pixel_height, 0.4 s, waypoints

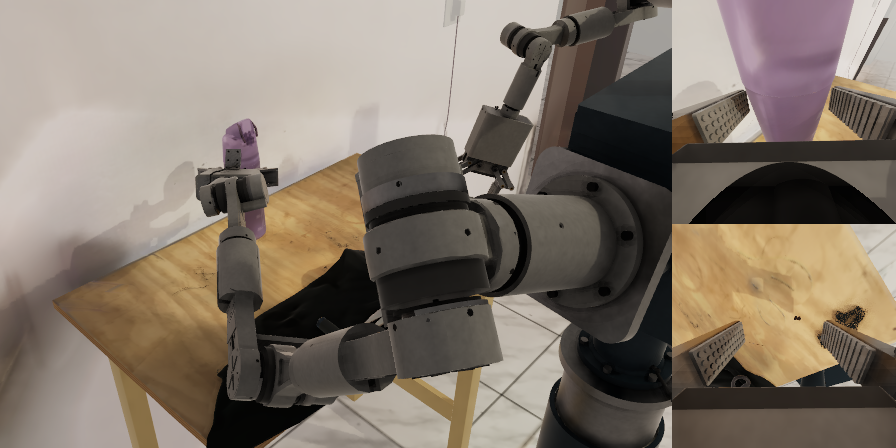R 264 682 1123, -30 95 -3, 95 31 8, 78. L -182 604 1105, 1 37 93, 100 0 -1, 78. Camera 750, 0 55 84, 100 0 0

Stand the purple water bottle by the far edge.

R466202067499500500502 L241176151499500500502
